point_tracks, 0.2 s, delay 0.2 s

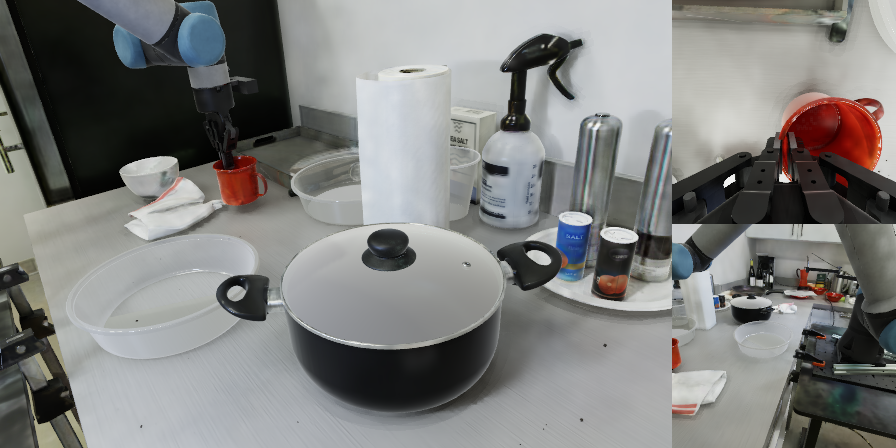R -232 -137 993, 9 89 44, 60 30 -74, 4. Camera 392, -9 -89 -44
0: (215.0, 102.7, 0.941)
1: (224.3, 158.5, 1.002)
2: (229.3, 160.7, 0.984)

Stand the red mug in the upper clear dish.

0: (208.5, 81.1, 0.911)
1: (219.0, 140.2, 0.971)
2: (223.1, 141.8, 0.956)
